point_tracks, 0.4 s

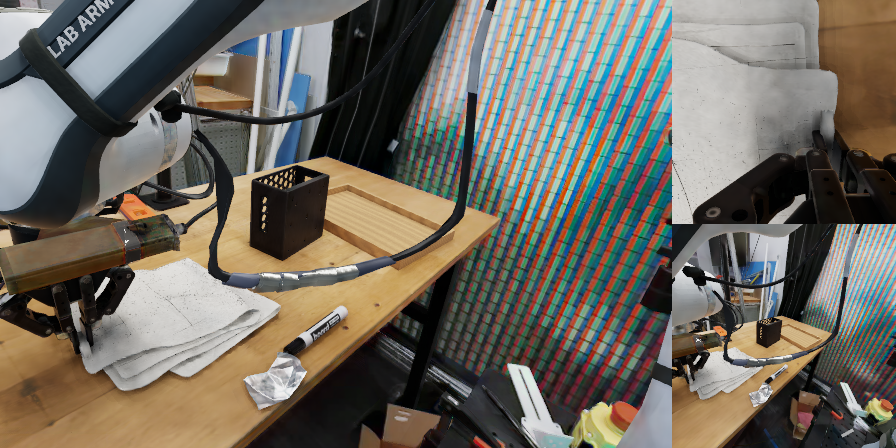R -302 138 466, -13 89 44, -70 23 -67, 9. Camera 379, 12 -89 -44
0: (63.5, 253.2, 0.413)
1: (95.2, 334.9, 0.475)
2: (67.1, 345.5, 0.456)

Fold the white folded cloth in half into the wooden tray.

0: (64.4, 255.5, 0.414)
1: (92.4, 338.3, 0.474)
2: (73.3, 345.7, 0.460)
